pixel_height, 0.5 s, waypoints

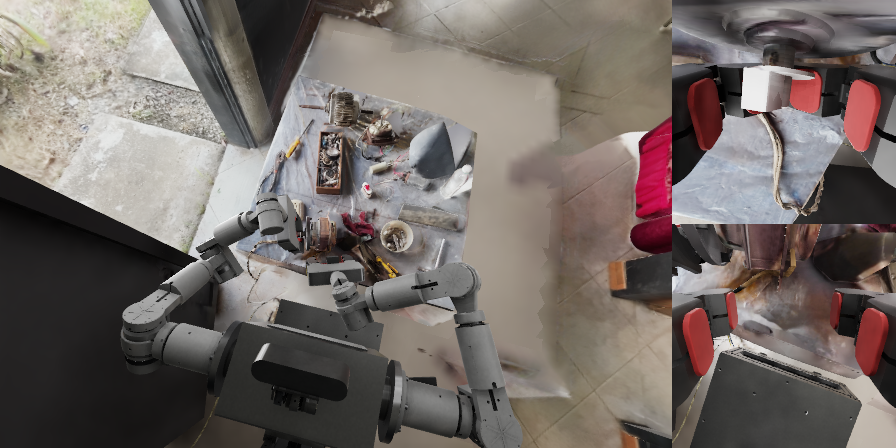R -29 1235 239, -10 93 35, 99 8 9, 106. L -154 1280 342, 10 99 0, 7 0 -100, 1. Camera 1303, 0 95 30, 100 0 0

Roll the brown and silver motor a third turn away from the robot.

R328261067500501501500 L300240024500502500499
